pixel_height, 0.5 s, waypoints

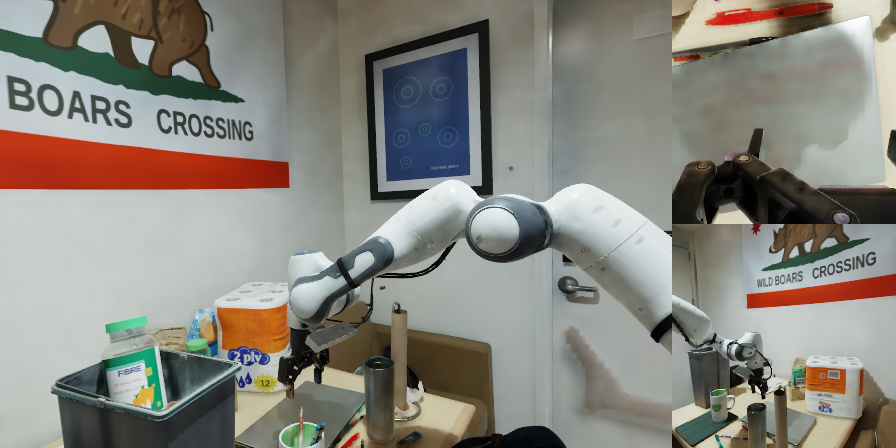R -92 459 909, -5 100 4, -68 0 -74, 89. Camera 601, 0 5 100, 100 3 0

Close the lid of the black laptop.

done
